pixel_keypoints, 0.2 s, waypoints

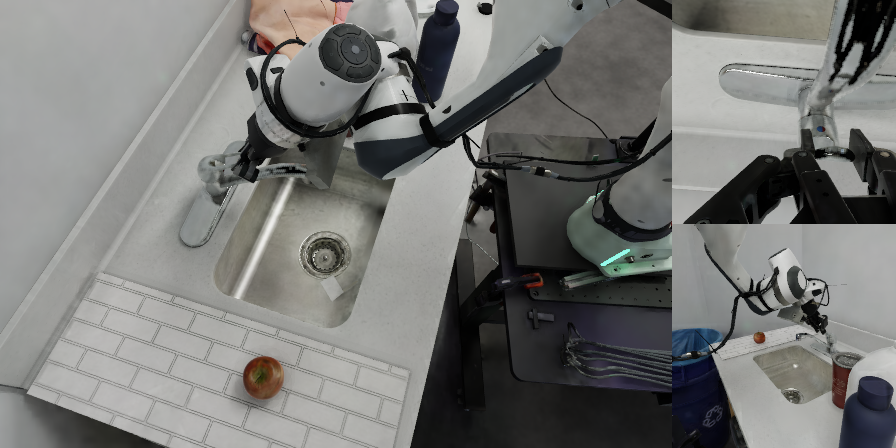R -161 -109 741, -53 22 82, -25 88 -40, 32. Camera 747, 0 -45 -89

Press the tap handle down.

R436368505415384509402432501
